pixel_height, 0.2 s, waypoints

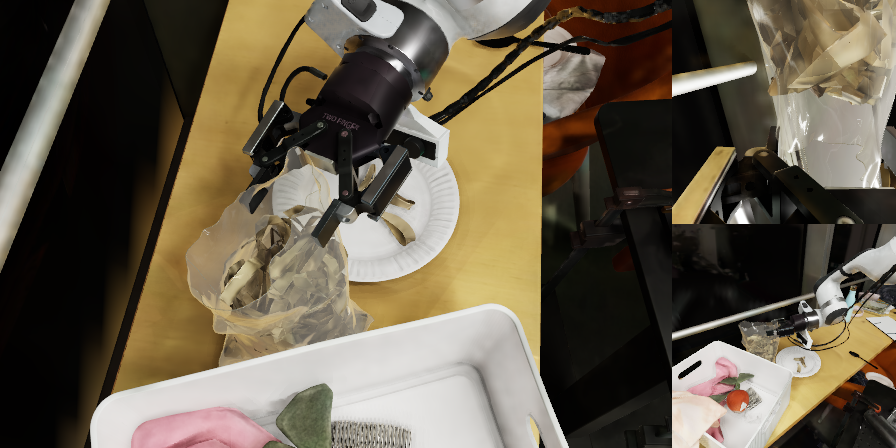R -47 511 264, -51 10 -85, 83 -21 -52, 73. Camera 729, 0 89 45, 100 0 0

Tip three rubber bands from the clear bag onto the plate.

R272219211501500504460
